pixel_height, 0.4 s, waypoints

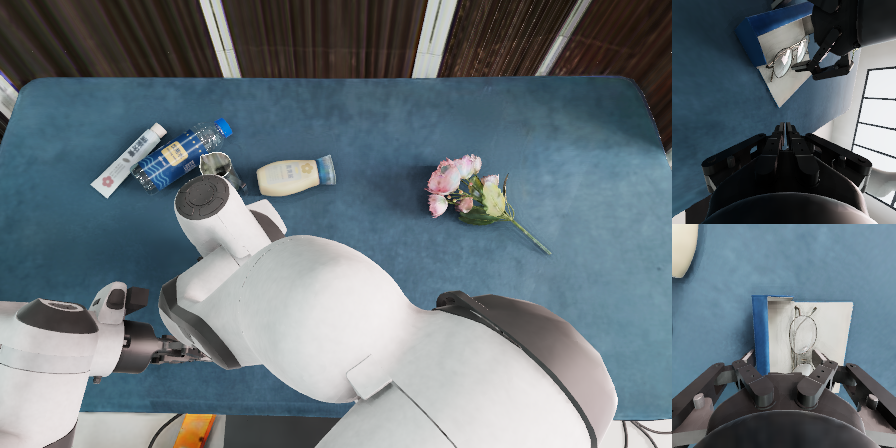R -161 849 265, 1 100 0, 55 0 -83, 85. L -210 805 115, 72 69 2, 69 -72 3, 5. Camera 864, 0 92 40, 100 0 0

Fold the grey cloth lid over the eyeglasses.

R248275014500500500499 L218355047501500502501
